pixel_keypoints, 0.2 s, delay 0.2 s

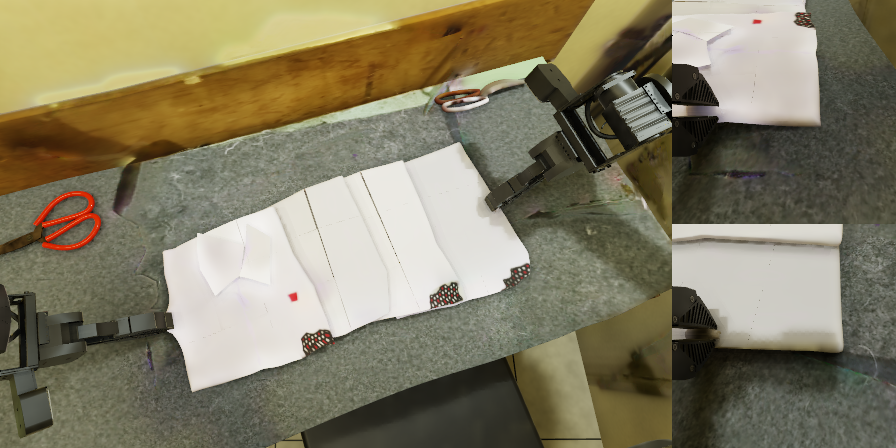R 287 -41 735, -37 44 82, 83 -24 51, 9. L -281 161 666, 68 1 73, -67 41 61, 9. Camera 718, 0 -30 -95

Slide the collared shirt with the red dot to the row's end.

R707414501651471503658467497 L245668500326650496331645504
